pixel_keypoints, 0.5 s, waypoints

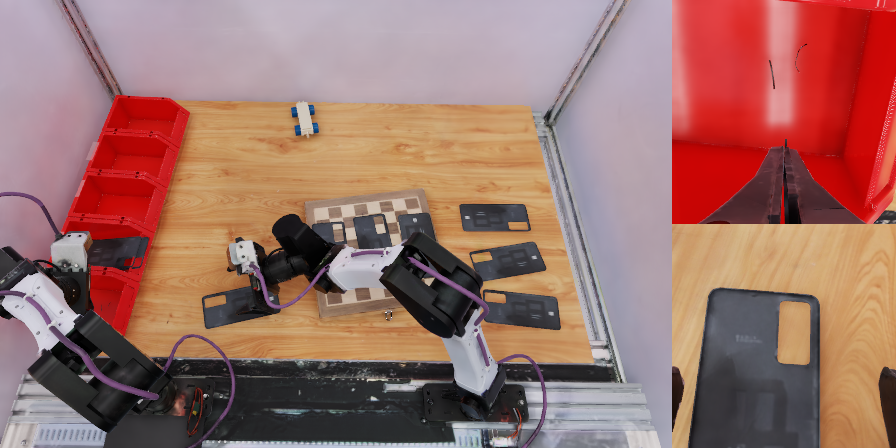R -203 133 976, -93 34 16, -26 -89 38, 91. L -492 163 951, -3 5 100, 100 0 3, 1. Camera 992, 1 -49 -87

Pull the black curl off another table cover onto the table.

R455570503407639503397560506 L223634514261617512254617513
